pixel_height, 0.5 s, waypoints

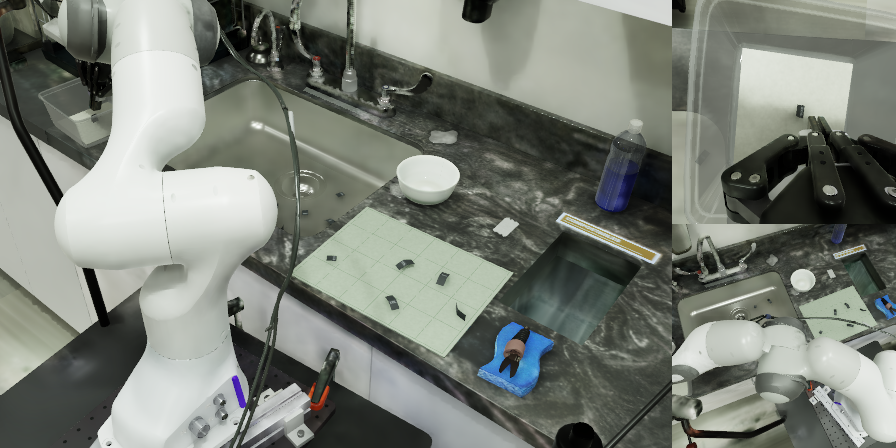R -515 789 1377, -27 96 -12, -76 -14 64, 6. Camera 830, 1 63 78, 100 -1 0

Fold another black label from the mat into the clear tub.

R096104040499500500494
